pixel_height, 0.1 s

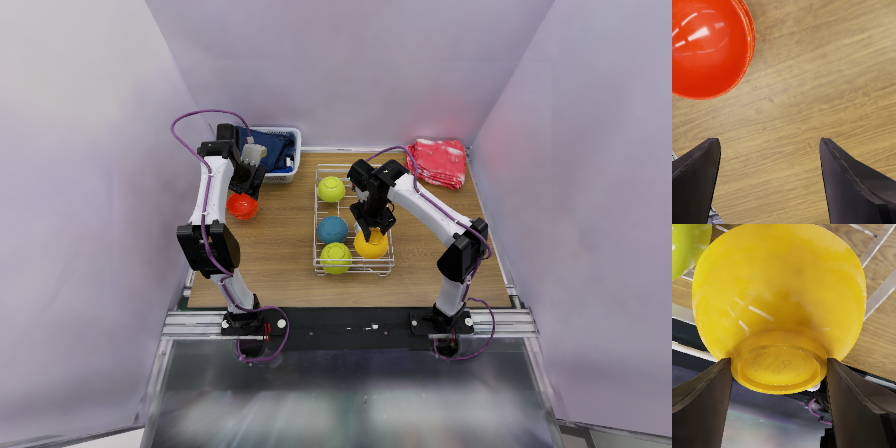R 125 763 400, -6 100 3, 90 5 43, 52. L -280 748 541, 9 93 35, 94 4 -35, 56. Camera 952, 1 87 49, 100 -1 0

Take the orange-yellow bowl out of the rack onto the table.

R374225220499517521459 L258194219501489470501
